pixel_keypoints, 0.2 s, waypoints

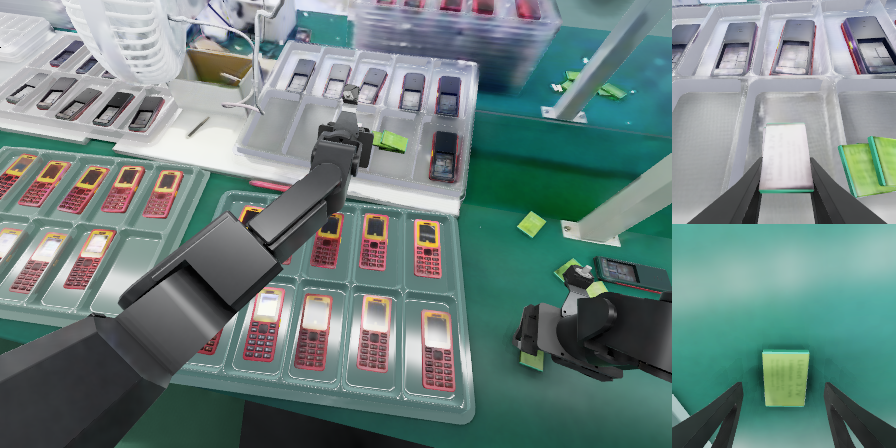R 320 195 471, 0 49 87, 93 32 -18, 62. L 31 -187 628, 19 -50 85, 97 20 -9, 34. Base. Camera 529, 0 -50 -86

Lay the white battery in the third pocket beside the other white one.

R759664500673668501731700499 L504394504518371506509368502 B500500500
